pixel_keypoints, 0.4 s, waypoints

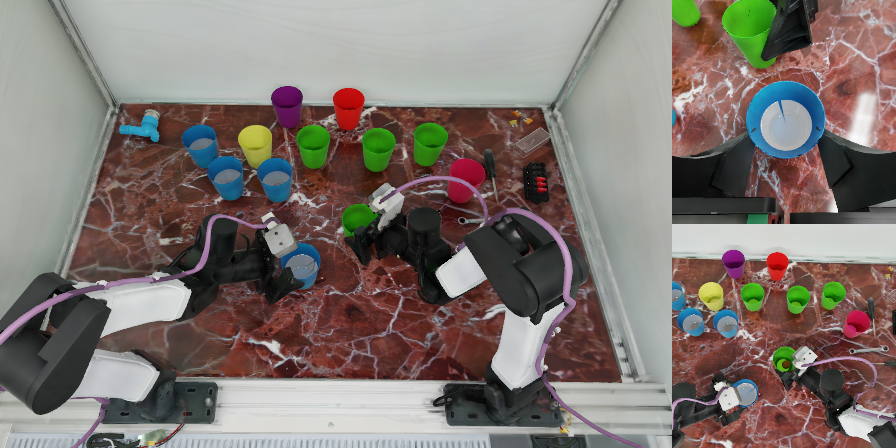R 53 9 1010, -69 -43 58, -70 61 -37, 70. L -82 84 936, 83 -9 55, 38 81 -44, 69. Camera 923, 1 -52 -86

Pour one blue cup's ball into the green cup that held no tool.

R568549502538489500510526503 L400582506465596506450543505
